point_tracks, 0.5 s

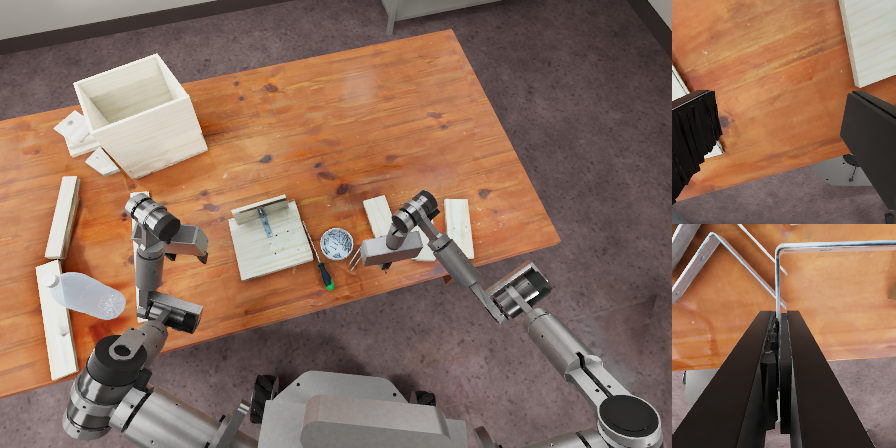R 135 110 1152, -2 39 92, 98 -17 10, 2. L -379 82 1059, -1 39 92, 100 9 -2, 72. Camera 1172, 1 -38 -92
0: (390.6, 249.3, 1.041)
1: (380.6, 264.3, 1.151)
2: (388.1, 262.9, 1.153)
10: (171.9, 239.1, 0.949)
11: (206.1, 257.4, 1.058)
12: (170.7, 254.3, 1.060)

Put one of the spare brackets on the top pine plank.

0: (437.7, 229.7, 1.064)
1: (424.5, 247.0, 1.173)
2: (430.5, 244.0, 1.176)
